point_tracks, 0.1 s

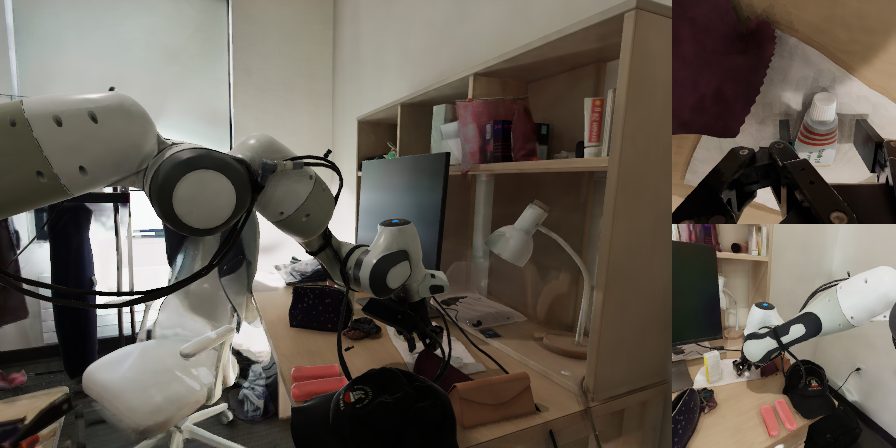R 208 312 824, 24 92 30, -61 -10 78, 51. Camera 432, 1 -99 -12
0: (413.0, 310.4, 0.787)
1: (433.5, 358.0, 0.796)
2: (409.9, 346.3, 0.851)

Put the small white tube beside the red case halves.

0: (414.7, 313.0, 0.794)
1: (435.4, 360.1, 0.802)
2: (411.8, 348.3, 0.858)
